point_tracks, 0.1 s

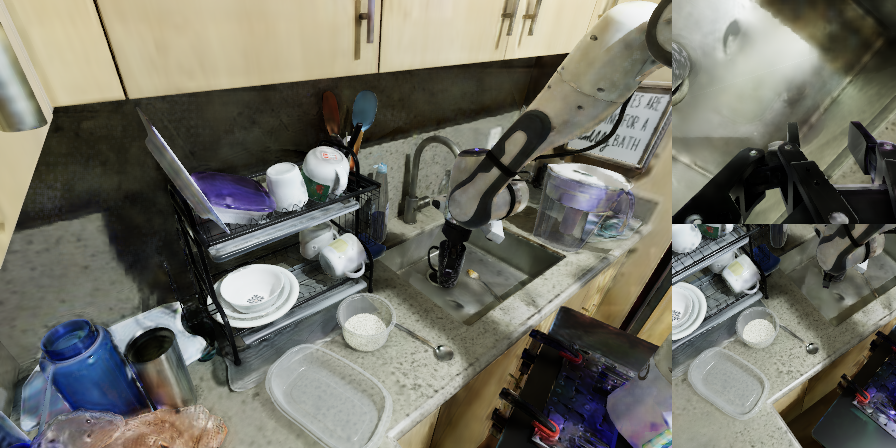R 316 125 923, -1 85 53, -33 49 -81, 38. Camera 659, -1 -85 -52
0: (456.5, 232.8, 0.859)
1: (448.1, 262.1, 0.946)
2: (447.1, 274.5, 0.899)

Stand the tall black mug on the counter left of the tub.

0: (459.7, 226.0, 0.891)
1: (450.4, 254.7, 0.979)
2: (452.6, 266.9, 0.930)
